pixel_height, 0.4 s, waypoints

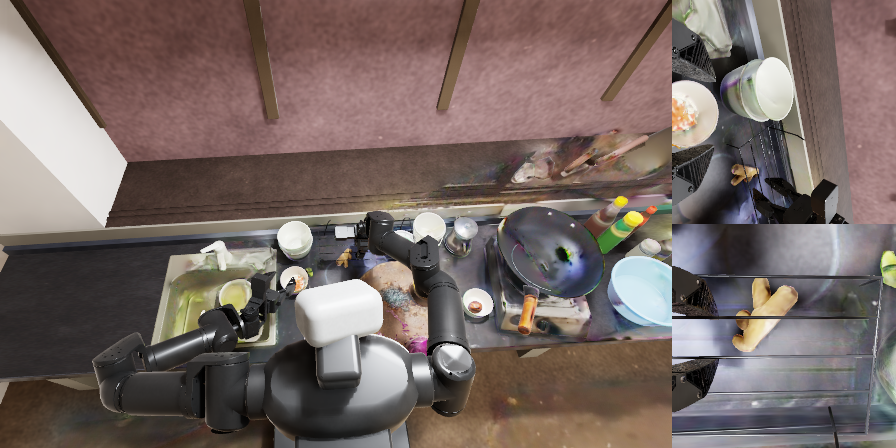R 71 1318 768, -18 96 20, -6 -21 97, 38. L -199 1160 573, 28 46 84, 95 0 -31, 63. Camera 1353, -1 83 56, 100 1 0

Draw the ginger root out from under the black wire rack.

R357250034499500500515 L284276193500500500499
